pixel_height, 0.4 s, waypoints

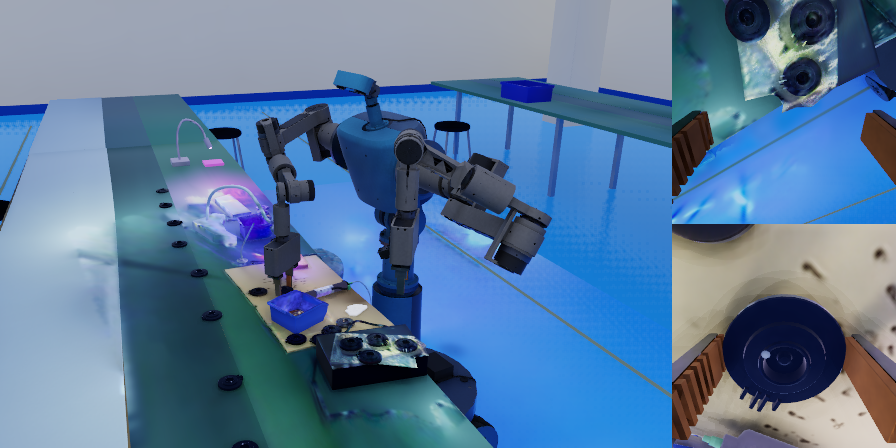R -152 804 1659, 0 100 0, 45 0 89, 53. L 146 590 1251, -1 100 -1, 22 1 97, 68. Base. Head 0 66. Camera 827, 0 34 94, 100 0 0

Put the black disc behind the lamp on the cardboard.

R284290017499500499515 L403281237
